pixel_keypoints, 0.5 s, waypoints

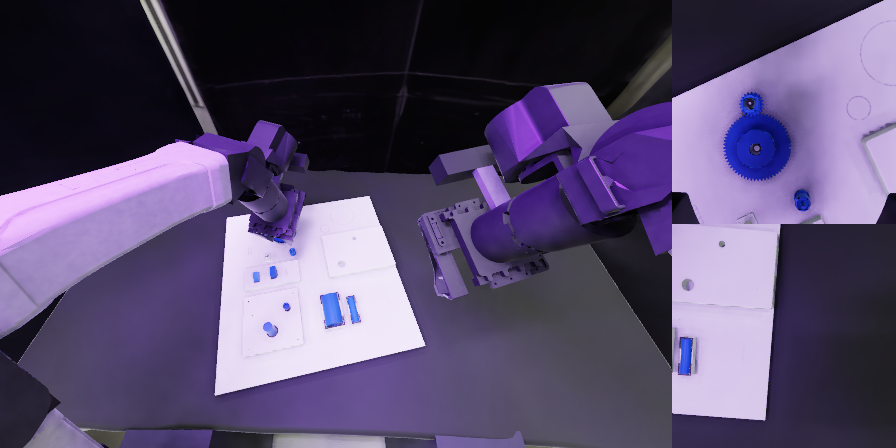R 182 84 340, -8 32 95, 96 -23 16, 74. L -117 34 511, 7 26 96, 97 20 -13, 39. Camera 510, 0 -57 -82

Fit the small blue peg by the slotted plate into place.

R702572500597603499657574501 L427497497461536483435521496
